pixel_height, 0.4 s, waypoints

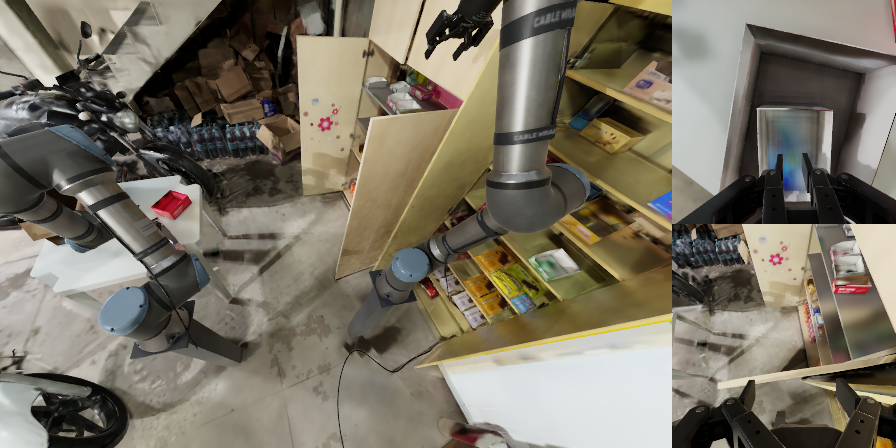R 309 171 737, -10 89 44, 97 0 23, 88. L -814 1024 604, 0 100 0, 47 0 88, 24. Camera 1078, 8 79 61, 99 -11 0

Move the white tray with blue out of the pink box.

L157242038500500500540
